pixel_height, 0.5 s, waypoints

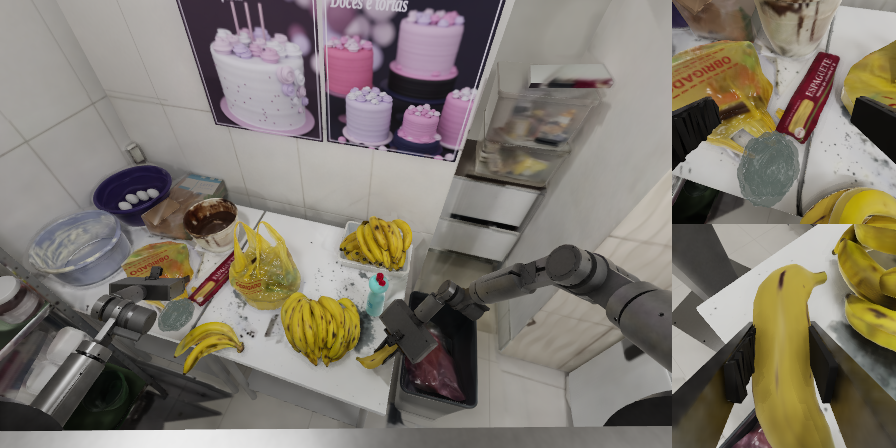R 140 1009 354, -55 77 -33, -51 0 86, 32. L -532 883 552, -1 71 70, 100 3 -2, 96. Base. Camera 1087, 0 75 66, 100 0 0

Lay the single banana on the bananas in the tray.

R369327147503556503497 L171279204500500500500 B500500500
